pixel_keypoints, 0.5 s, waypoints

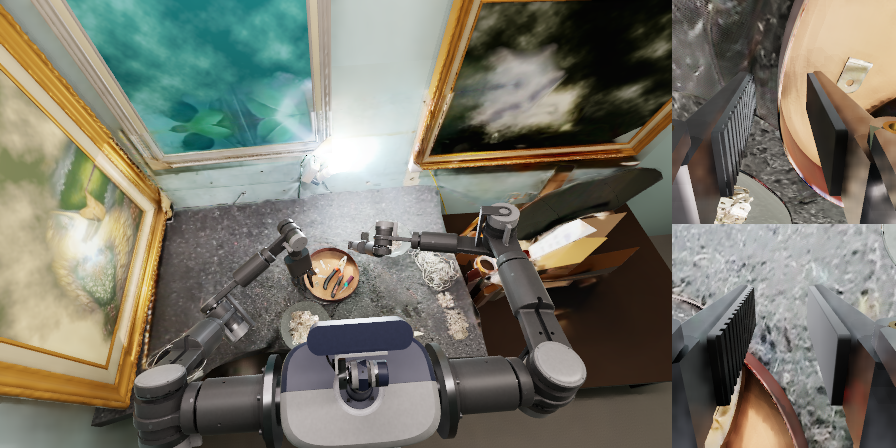R 82 86 1409, -18 1 98, 98 11 18, 26. L -110 241 1352, 14 69 71, 83 -48 29, 26. Camera 1290, -1 -55 -84

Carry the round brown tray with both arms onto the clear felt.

R534551500512548486523536495 L465565500478587501465599499
